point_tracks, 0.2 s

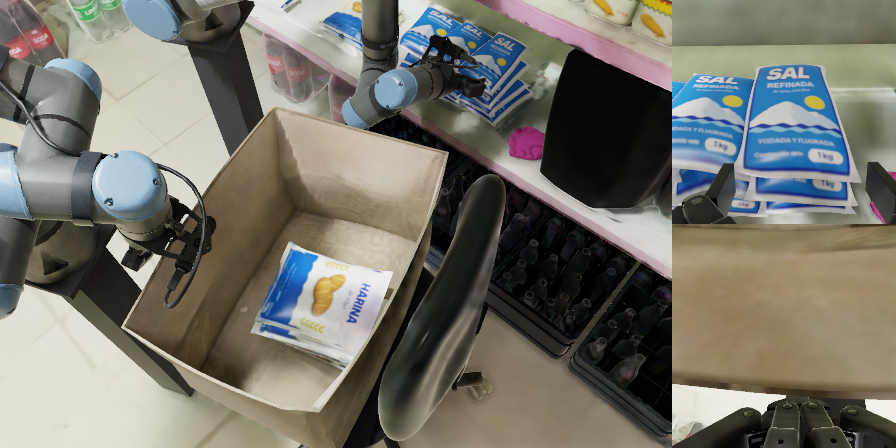R -290 29 962, -19 24 95, -42 85 -30, 0. L 307 -353 1400, 64 -29 71, 72 54 -42, 87. Camera 1222, -9 -53 -84
0: (147.3, 223.7, 0.848)
1: (158.9, 236.7, 0.965)
2: (152.5, 247.4, 0.959)
10: (441.0, 79.5, 1.314)
11: (486.3, 83.6, 1.377)
12: (448.9, 63.5, 1.423)

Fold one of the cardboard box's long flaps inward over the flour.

0: (147.2, 223.7, 0.848)
1: (158.9, 236.6, 0.965)
2: (152.5, 247.5, 0.959)
10: (441.2, 80.0, 1.314)
11: (486.5, 83.5, 1.377)
12: (448.9, 63.7, 1.422)
